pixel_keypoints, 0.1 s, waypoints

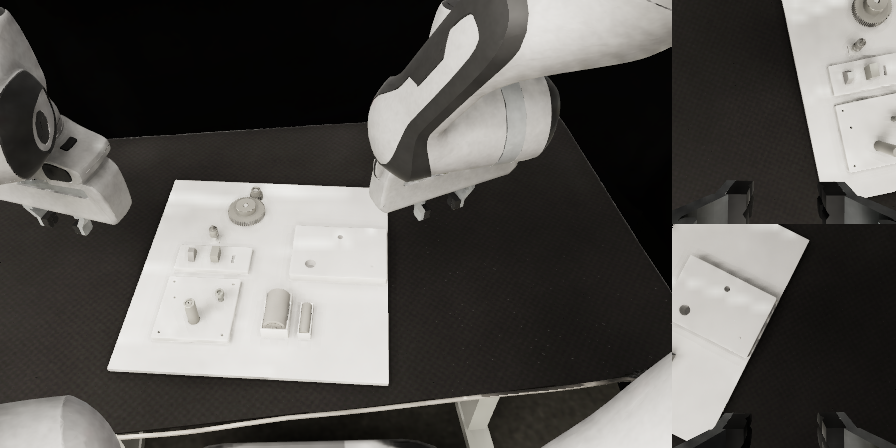R 138 -25 790, -1 69 72, 91 -29 29, 38. L -350 -3 759, 0 68 73, 96 20 -18, 36. Camera 726, 0 -69 -73

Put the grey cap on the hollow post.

R616365500582481500622462501 L199390508254503507213490507
